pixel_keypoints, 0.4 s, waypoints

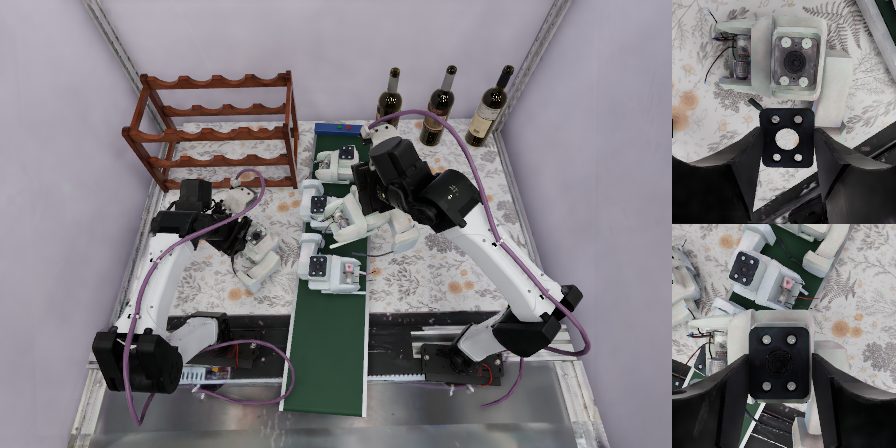R 76 -64 771, -31 -28 91, 92 -33 21, 50. L -252 40 926, 33 3 94, 80 53 -30, 43. Camera 987, 0 -48 -88

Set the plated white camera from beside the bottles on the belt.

R546578422516536435529530424 L371525505407527510401520496
